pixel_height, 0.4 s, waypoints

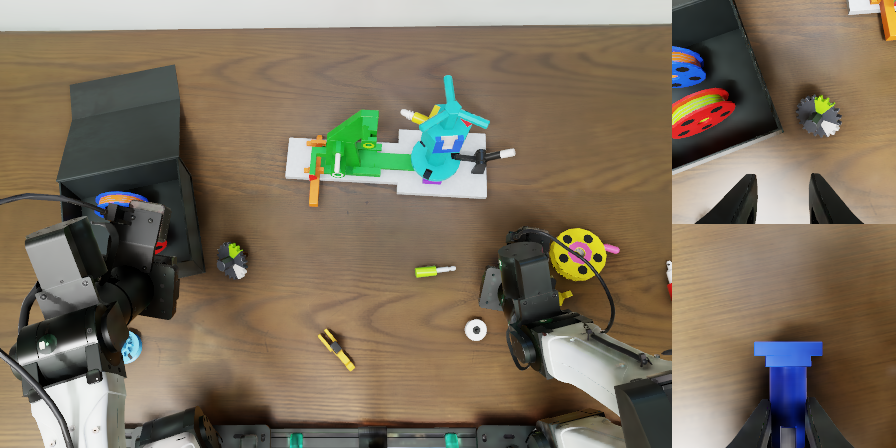R 264 901 230, 9 81 58, 98 1 -17, 15. L -237 705 193, 9 82 56, 99 0 -16, 24. Camera 915, -2 94 33, 100 2 0

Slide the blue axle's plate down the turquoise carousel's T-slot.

R510237103504496501485 L162263211500500500501
